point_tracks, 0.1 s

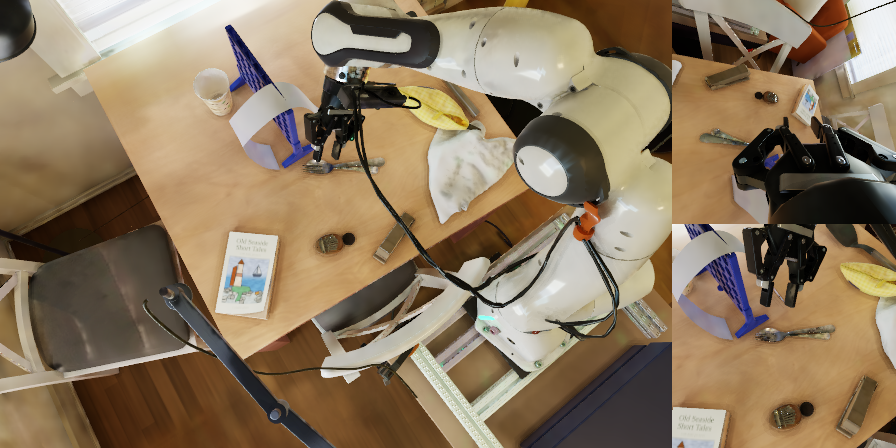R -20 -145 1057, -22 82 54, -80 16 -57, 45. Camera 1236, -1 -23 -97
0: (339.3, 100.7, 0.993)
1: (339.0, 153.5, 1.076)
2: (314.0, 156.1, 1.039)

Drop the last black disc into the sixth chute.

0: (341.7, 120.0, 0.994)
1: (342.9, 165.3, 1.091)
2: (320.6, 173.7, 1.054)
